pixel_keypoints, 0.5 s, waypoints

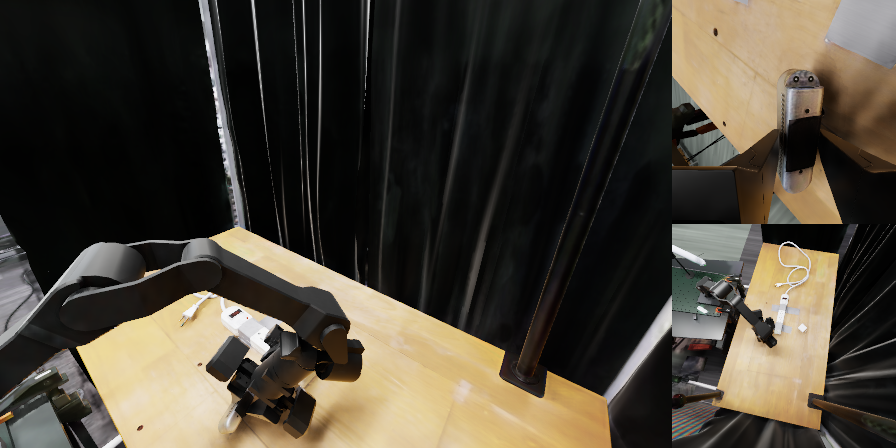R -160 306 470, -62 66 42, 75 65 9, 23. Camera 524, 1 -90 -43

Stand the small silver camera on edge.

R451737505405765511417781510
